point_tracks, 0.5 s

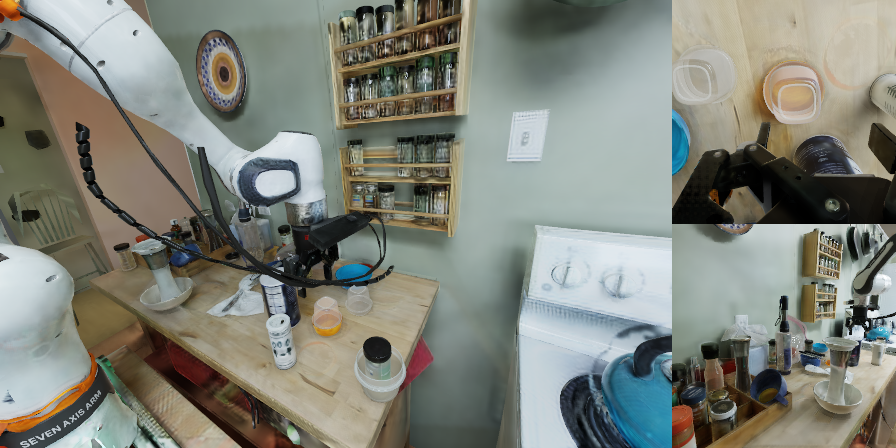R -47 148 623, 7 93 35, -67 31 -68, 81. Camera 482, -9 -93 -35
0: (310.9, 240.4, 0.581)
1: (330.7, 277.2, 0.657)
2: (300.0, 297.2, 0.589)

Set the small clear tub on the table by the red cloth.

0: (318.4, 245.0, 0.586)
1: (336.6, 280.4, 0.665)
2: (309.7, 301.9, 0.593)
